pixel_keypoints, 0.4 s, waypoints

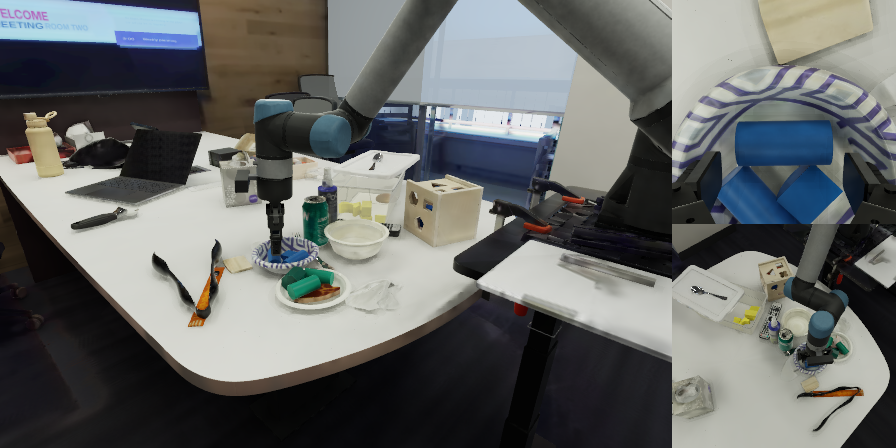R -134 42 838, -4 93 37, -17 -37 91, 66. Camera 418, 0 -92 -38

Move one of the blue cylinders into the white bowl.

R438467512440548534439536489
